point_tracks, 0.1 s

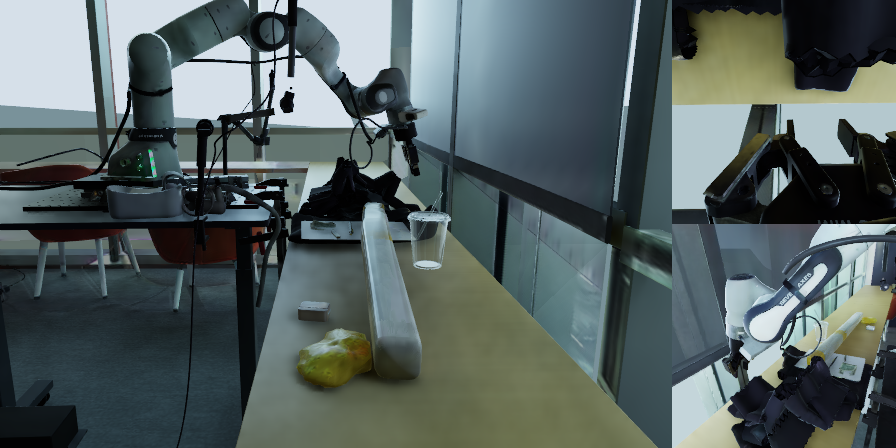R 265 -174 1835, 27 94 22, -2 -22 97, 49. Camera 365, 0 -98 -22
0: (406.4, 137.1, 1.808)
1: (416.9, 173.3, 1.801)
2: (413.5, 170.6, 1.869)

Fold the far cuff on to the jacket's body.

0: (409.9, 150.3, 1.822)
1: (421.6, 185.8, 1.813)
2: (418.2, 182.8, 1.882)
